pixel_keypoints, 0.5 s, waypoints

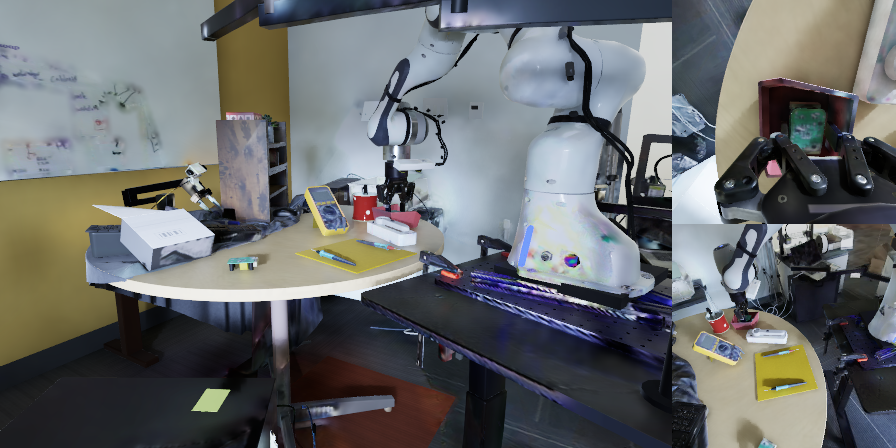R 196 -40 1388, 1 98 21, -88 11 -45, 54. Camera 304, -1 -98 -21

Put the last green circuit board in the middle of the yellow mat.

R558398464568453471547457459
